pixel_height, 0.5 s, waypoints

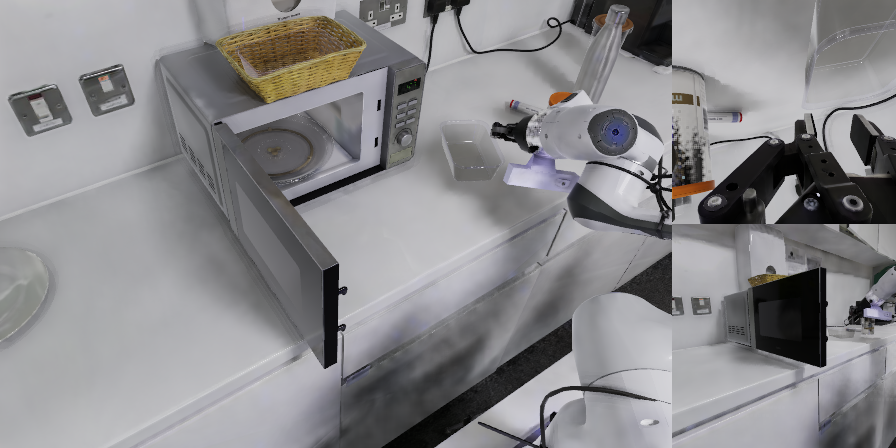R 356 637 899, -15 58 80, -98 -19 -5, 35. Camera 741, 0 71 70, 100 0 0

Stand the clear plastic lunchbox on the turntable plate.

R499145062501498499501
